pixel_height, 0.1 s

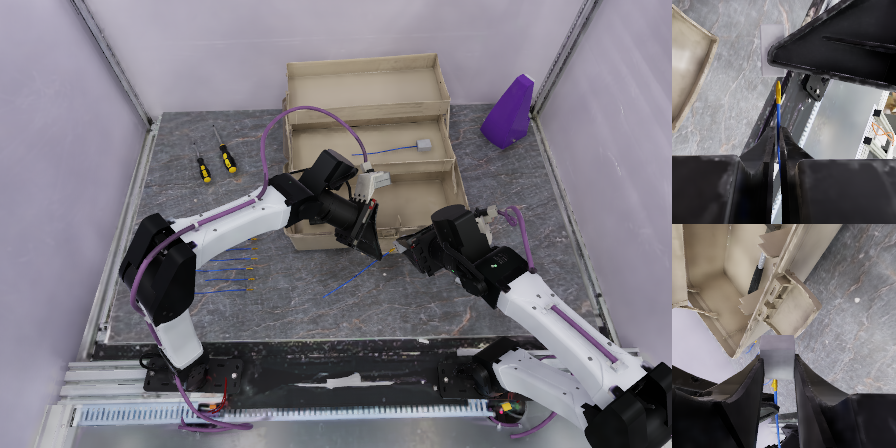R 128 776 401, -24 71 67, 41 70 -59, 24. L 66 769 381, 80 58 -14, 41 -71 -57, 2. Camera 943, -2 86 50, 100 2 0

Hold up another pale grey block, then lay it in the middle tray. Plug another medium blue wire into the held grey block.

R407244167500500500476 L378252172500500500498
